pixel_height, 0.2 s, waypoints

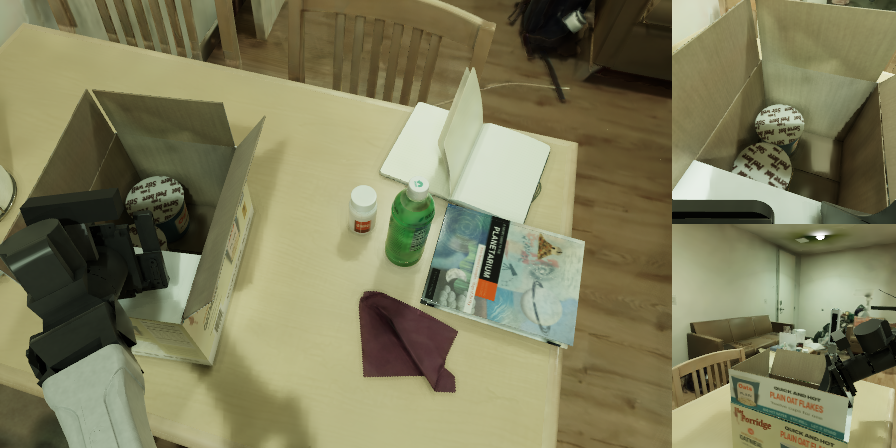R -277 615 319, -14 51 85, 99 1 15, 73. Camera 814, 0 85 52, 100 0 0

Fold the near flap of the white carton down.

R127257210501500500500
